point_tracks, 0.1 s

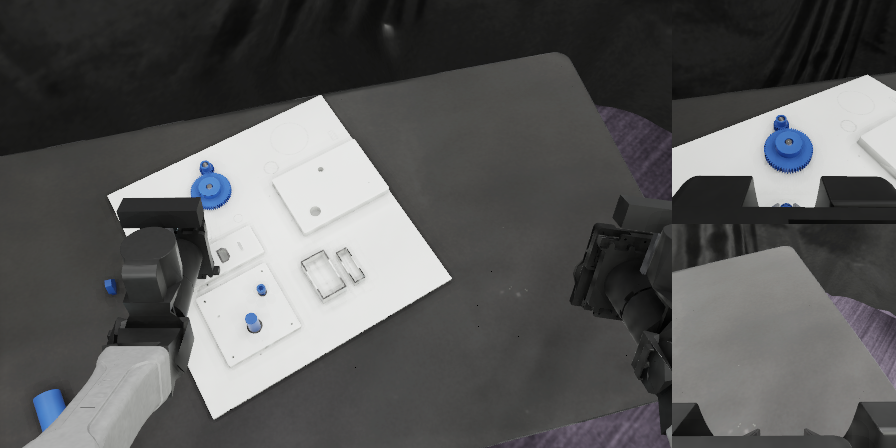R 318 65 687, 11 -41 90, 99 13 -6, 37. L -198 15 808, 0 -65 76, 100 -1 -1, 10. Camera 780, 1 -42 -91
0: (629.9, 334.6, 0.579)
1: (570.9, 273.4, 0.689)
2: (618.4, 280.0, 0.686)
10: (181.5, 296.2, 0.717)
11: (209.6, 234.0, 0.808)
12: (188.8, 234.3, 0.808)

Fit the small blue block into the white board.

0: (629.8, 334.6, 0.579)
1: (570.9, 273.4, 0.689)
2: (618.4, 280.0, 0.686)
10: (182.1, 296.2, 0.720)
11: (206.7, 235.2, 0.812)
12: (193.0, 235.3, 0.812)
